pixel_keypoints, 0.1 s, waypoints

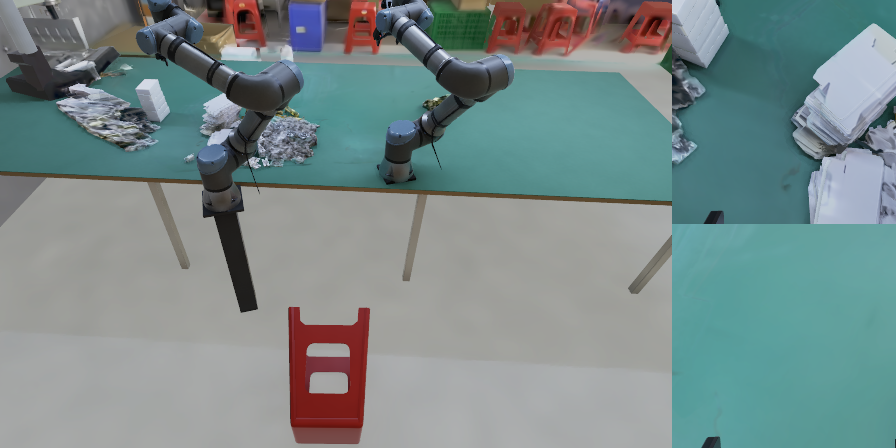R 226 -796 1802, -13 30 95, 97 -16 19, 88. L -629 -644 1635, -14 31 94, 97 -16 20, 87. Camera 1838, 0 -72 -69

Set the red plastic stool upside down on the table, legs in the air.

R564205498544238498568238496
